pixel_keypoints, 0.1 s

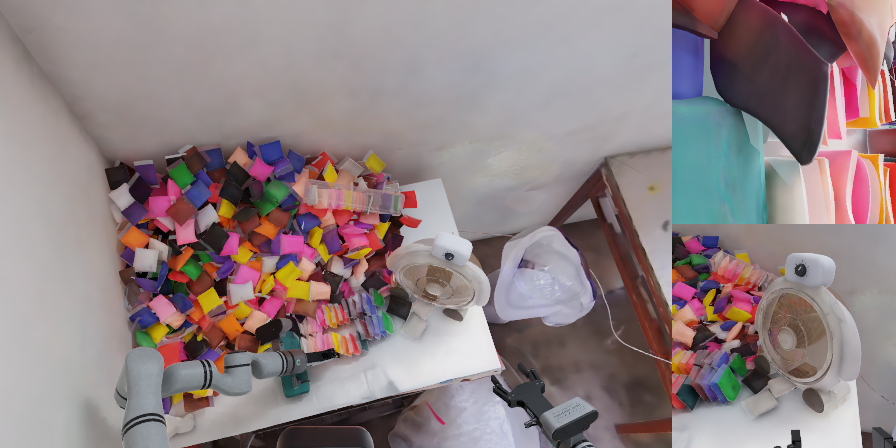R 384 337 1061, -32 -43 84, 92 -34 18, 64. L -1 346 1263, 65 11 75, 72 -41 -56, 0. Camera 1300, 1 -45 -89

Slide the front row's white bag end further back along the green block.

L468697502502690502497693502
